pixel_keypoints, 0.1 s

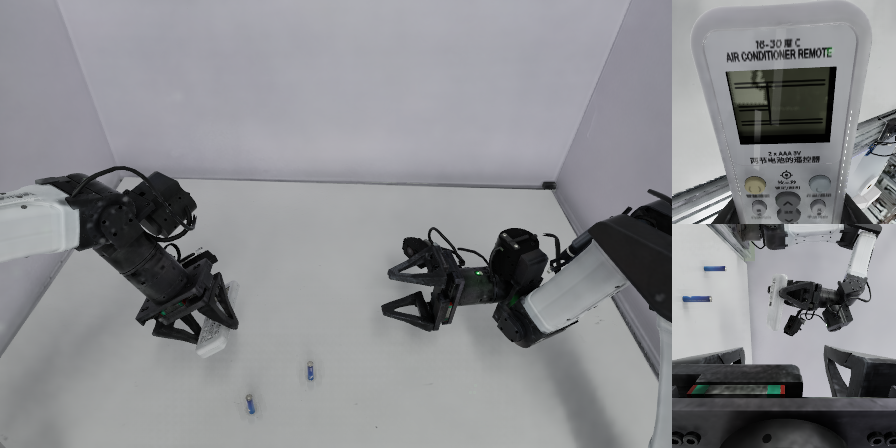R 88 103 667, -99 6 -12, 3 -76 -65, 80. L -170 147 623, 52 72 46, 85 -45 -27, 50. Camera 671, 2 -76 -66

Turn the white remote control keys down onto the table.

R634593500554632498562570503 L339575512425633469402663486
